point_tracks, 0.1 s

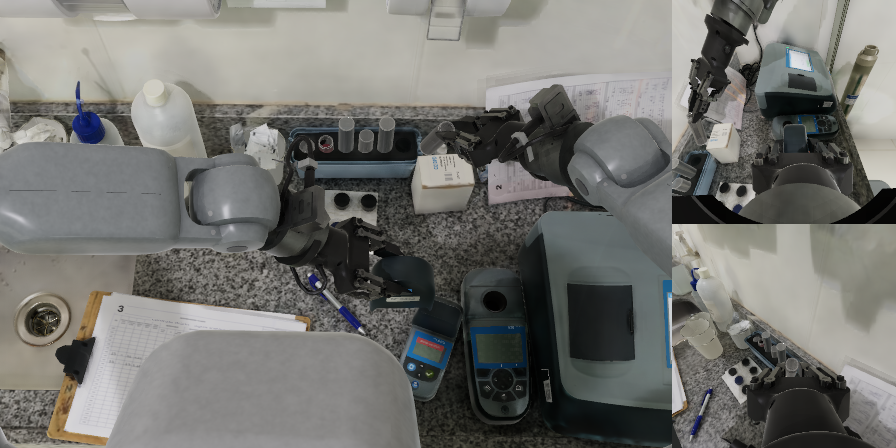R 153 -129 1130, -50 -20 84, 72 -64 28, 24. L 87 67 1045, 71 29 65, 0 91 -41, 41. Camera 1183, 0 -40 -92
0: (506.2, 139.9, 1.029)
1: (436.2, 139.8, 1.124)
2: (457.9, 120.5, 1.136)
10: (338.2, 251.5, 0.967)
11: (405.6, 299.1, 1.033)
12: (403.8, 254.1, 1.058)

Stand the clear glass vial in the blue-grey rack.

0: (499.1, 134.9, 1.035)
1: (432.8, 133.1, 1.131)
2: (449.2, 118.4, 1.140)
10: (339.0, 251.1, 0.967)
11: (406.2, 295.5, 1.035)
12: (404.7, 256.9, 1.056)
